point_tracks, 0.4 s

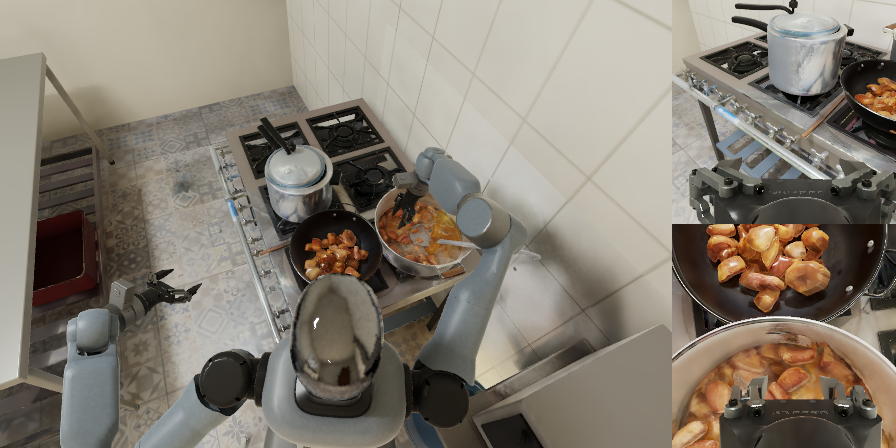R 218 -10 1275, -22 56 80, -24 -82 52, 57. L -445 158 1061, 34 -27 90, 90 37 -23, 103. Camera 1210, 2 -57 -82
0: (409.1, 200.8, 1.179)
1: (400.0, 230.2, 1.255)
2: (392.9, 212.6, 1.295)
10: (155.7, 294.7, 0.954)
11: (204.5, 285.0, 1.047)
12: (171.6, 268.3, 1.076)

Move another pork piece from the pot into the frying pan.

0: (417.6, 202.4, 1.202)
1: (410.9, 231.6, 1.277)
2: (401.5, 215.1, 1.317)
